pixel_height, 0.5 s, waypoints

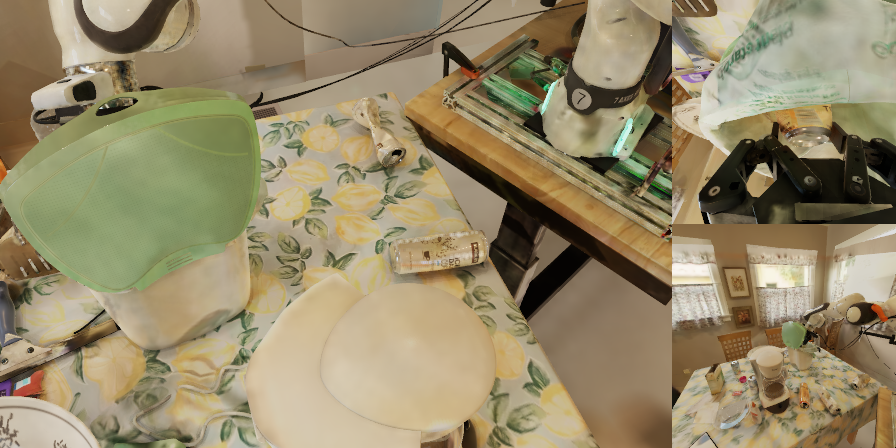R -275 634 507, 13 79 -60, 94 8 32, 66. Camera 823, 0 78 63, 100 0 0

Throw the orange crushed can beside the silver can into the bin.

R131240172502501503501
